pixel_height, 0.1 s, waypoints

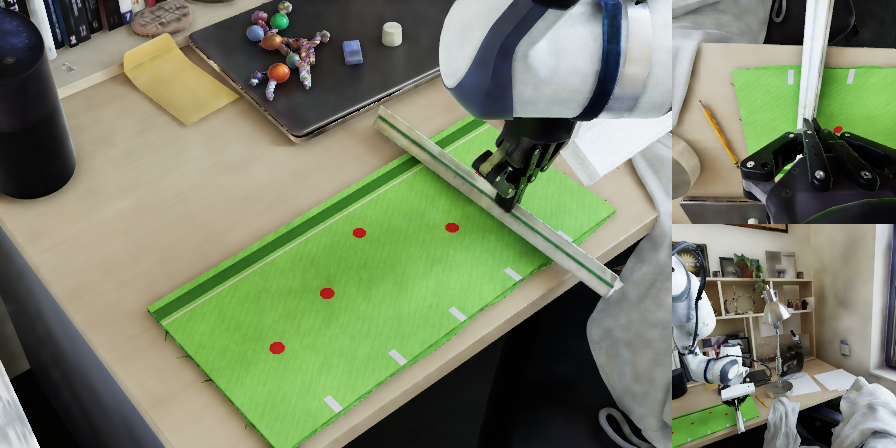R 166 664 687, -11 99 11, -77 -2 -64, 5. Camera 701, -1 71 70, 100 1 0

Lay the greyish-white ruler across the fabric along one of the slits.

R513190035502500500496
